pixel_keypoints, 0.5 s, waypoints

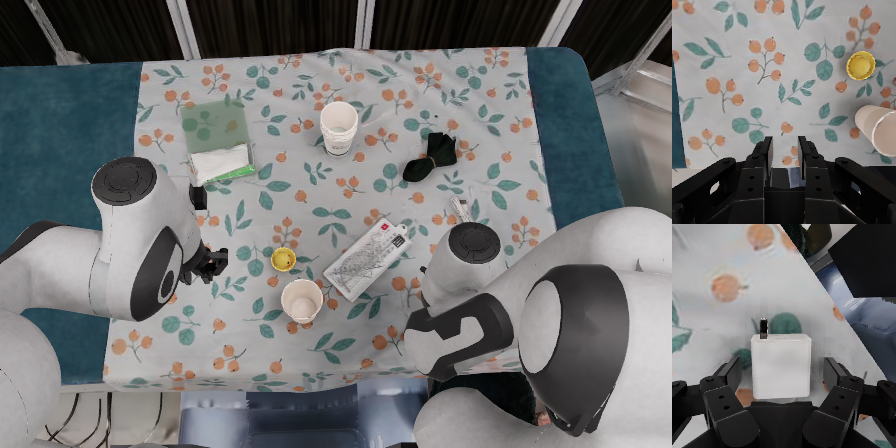R 175 174 1077, -3 46 89, -55 74 -40, 72. L -224 82 941, 2 40 92, 100 -7 1, 24. Camera 1080, 2 -38 -92

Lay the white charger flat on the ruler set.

R609606496602629486592652507 L313540482350580483326582484
